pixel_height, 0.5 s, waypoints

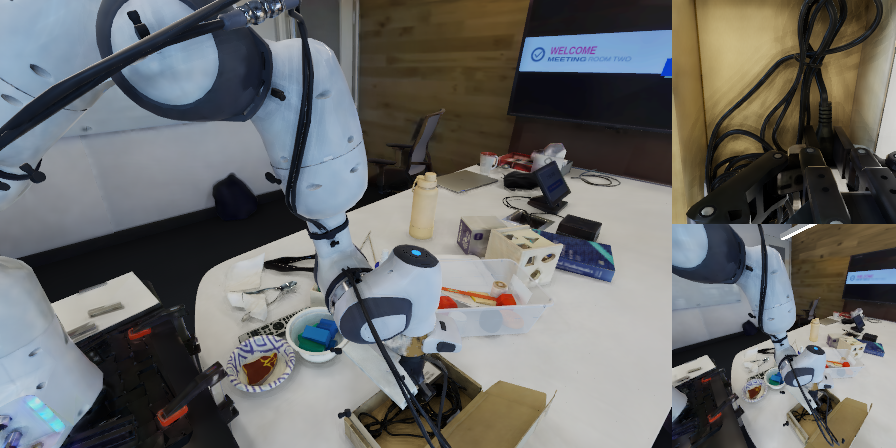R 121 609 426, 0 100 0, -63 0 78, 17. Camera 636, 0 45 89, 100 1 0

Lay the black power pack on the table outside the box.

R388360122500499500483
